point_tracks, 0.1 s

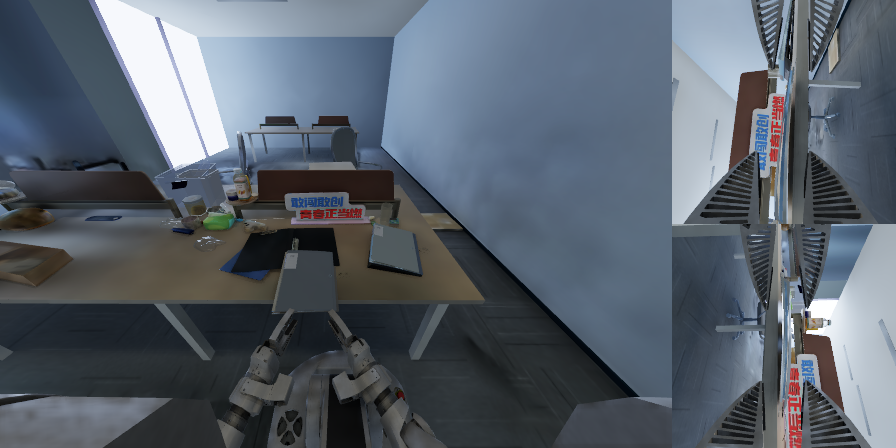R -12 325 645, -53 -46 71, 0 -84 -54, 45. L -150 322 638, 32 -52 79, 4 84 54, 55. Base. Camera 636, 0 -84 -55
0: (353.4, 351.7, 0.560)
1: (332.6, 323.9, 0.663)
2: (332.5, 313.3, 0.628)
10: (271.0, 356.9, 0.543)
11: (293.7, 324.8, 0.658)
12: (290.0, 312.2, 0.618)
base: (0.000, 0.000, 0.000)

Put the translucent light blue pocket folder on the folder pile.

0: (351.7, 350.6, 0.564)
1: (330.6, 323.4, 0.665)
2: (330.4, 312.8, 0.630)
10: (267.8, 357.7, 0.543)
11: (290.5, 325.4, 0.659)
12: (286.8, 312.6, 0.618)
